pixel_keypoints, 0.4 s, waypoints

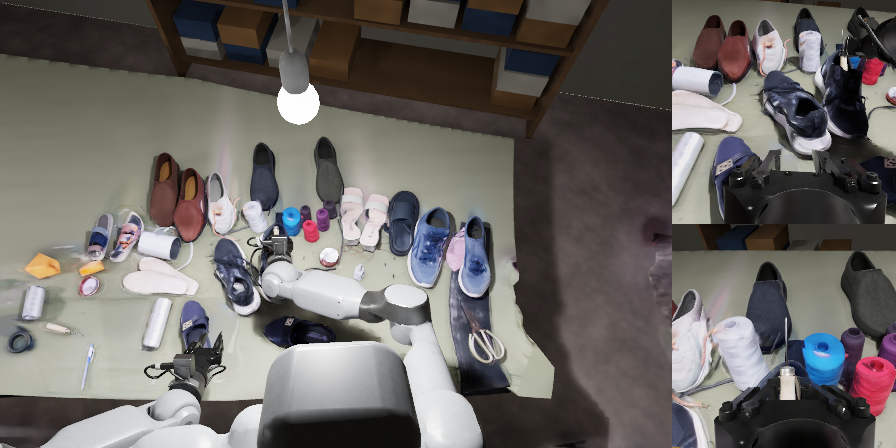R -189 24 1488, -15 -41 90, 99 -5 15, 16. L -326 293 1259, 4 -36 93, 100 1 -3, 33. Camera 1446, -2 -45 -89

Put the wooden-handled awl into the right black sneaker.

R442539504431515502451513505 L366705500390663500369663500
